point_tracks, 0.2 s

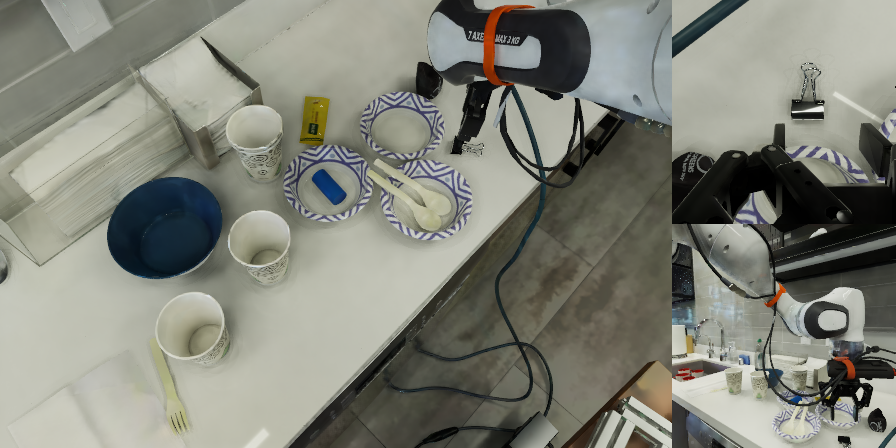R 219 -170 851, -1 46 89, -25 86 -44, 54. Camera 759, 0 -46 -89
0: (486.6, 69.6, 0.745)
1: (470.2, 104.9, 0.868)
2: (464.3, 139.5, 0.835)

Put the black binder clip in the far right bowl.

0: (485.0, 69.1, 0.749)
1: (470.1, 104.8, 0.872)
2: (464.0, 138.7, 0.839)
